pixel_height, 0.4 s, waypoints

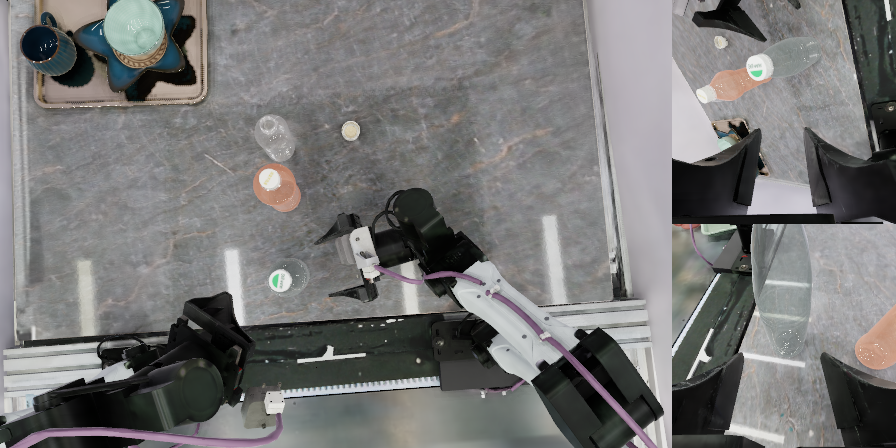R -17 820 -19, -93 23 -28, -28 4 96, 86. L -151 656 -82, 46 83 30, -28 46 -84, 45. Camera 931, -1 100 6, 100 1 0

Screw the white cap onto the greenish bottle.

done
